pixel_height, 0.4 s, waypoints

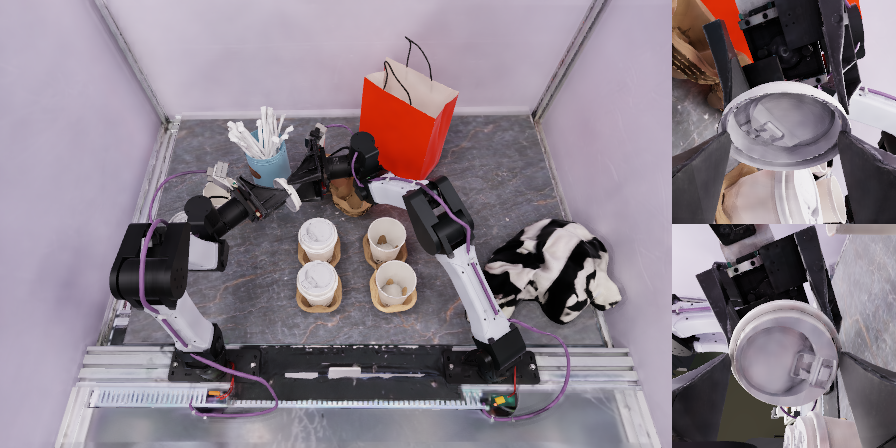R -127 799 554, -98 -5 -21, -8 99 9, 85. L -151 799 530, 74 -2 67, 29 -89 -35, 79. Camera 953, -3 87 49, 100 3 0

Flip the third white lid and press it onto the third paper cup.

R293187155499499500489 L282196155500499501504
